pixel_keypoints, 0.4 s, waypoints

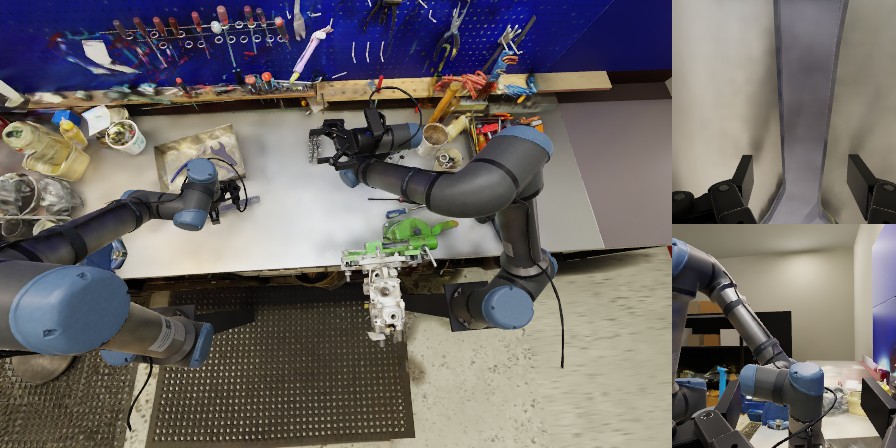R -58 -204 711, -93 19 -30, -27 -93 24, 81. L -459 -43 1014, -29 34 90, 32 91 -24, 64. Camera 995, 2 -26 -96

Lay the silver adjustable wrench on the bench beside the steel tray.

R519379500483408501473363499 L375463502381492506378474498
